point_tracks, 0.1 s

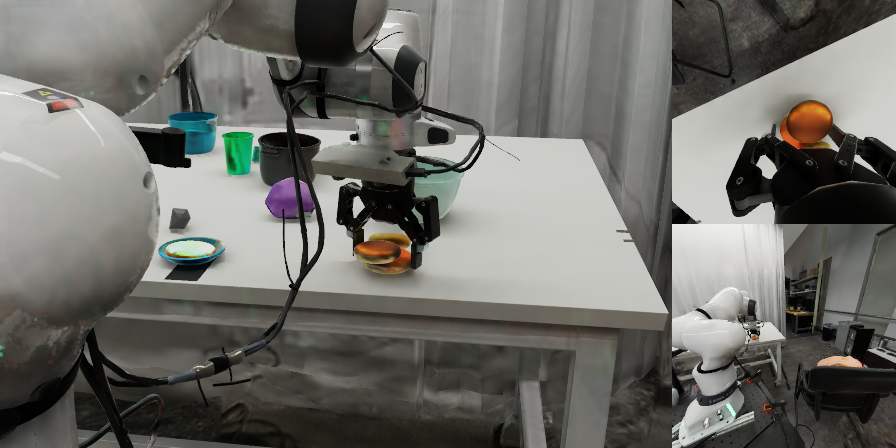R 71 54 1182, 0 95 32, -85 -17 50, 88. Camera 442, 0 -95 -33
0: (387.8, 180.1, 1.144)
1: (420.8, 269.2, 1.155)
2: (353.6, 254.9, 1.209)

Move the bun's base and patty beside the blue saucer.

0: (388.0, 180.1, 1.144)
1: (408.3, 266.5, 1.165)
2: (365.6, 257.5, 1.199)
